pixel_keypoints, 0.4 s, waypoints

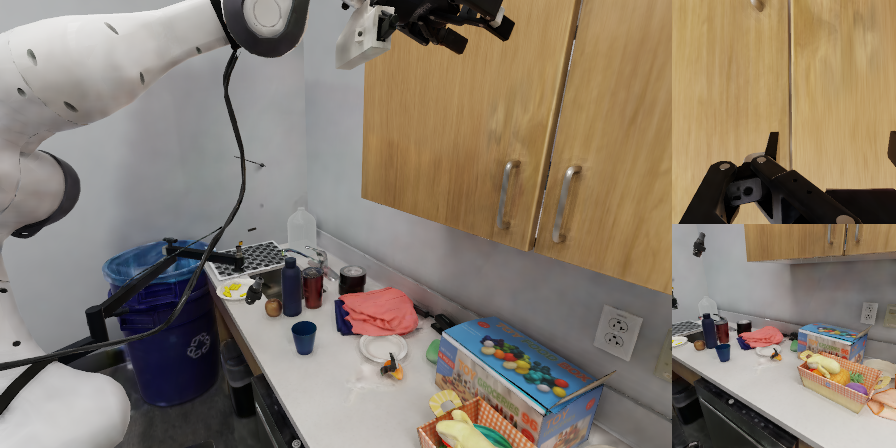R 197 -244 433, 89 27 37, -29 -28 91, 81. Camera 700, 0 -95 -30

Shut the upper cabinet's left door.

done
